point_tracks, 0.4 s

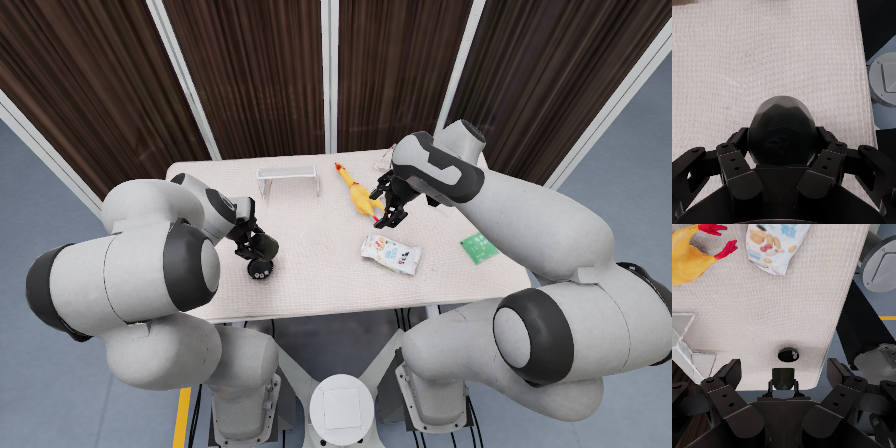R 104 -34 1009, -55 48 69, 8 84 -53, 85. L -223 58 1116, 43 45 78, 7 85 -53, 66. Camera 1113, 0 -53 -85
0: (405.8, 186.4, 0.927)
1: (372.7, 195.3, 1.037)
2: (377.9, 228.1, 0.981)
10: (233.2, 225.7, 1.022)
11: (259.1, 257.2, 1.093)
12: (260.2, 231.3, 1.139)

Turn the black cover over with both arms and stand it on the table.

0: (376.1, 196.4, 1.006)
1: (335.1, 195.9, 1.080)
2: (337.9, 227.5, 1.025)
10: (224.3, 218.0, 1.044)
11: (264.4, 235.7, 1.093)
12: (265.0, 222.0, 1.117)
